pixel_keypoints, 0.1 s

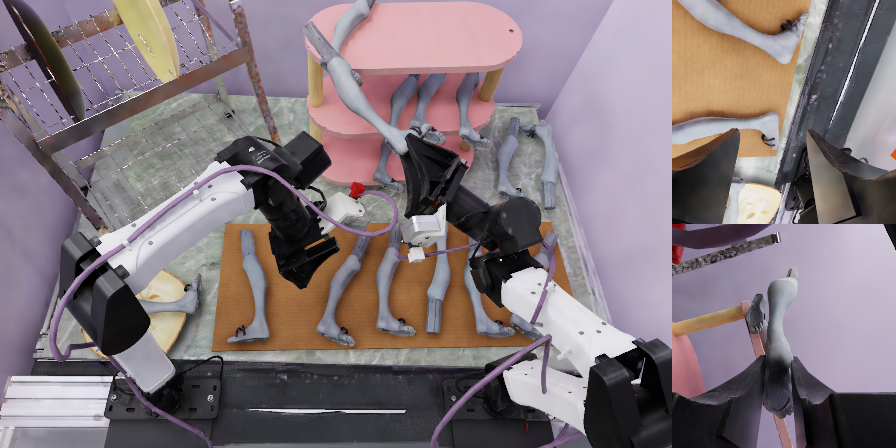R 109 -118 750, -82 -57 -5, 33 -41 -85, 21. L -59 75 826, 39 61 69, 22 67 -71, 57. Camera 944, 3 -52 -86

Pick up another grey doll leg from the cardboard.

R645433483585360487591347512 L446497532481572553463525539
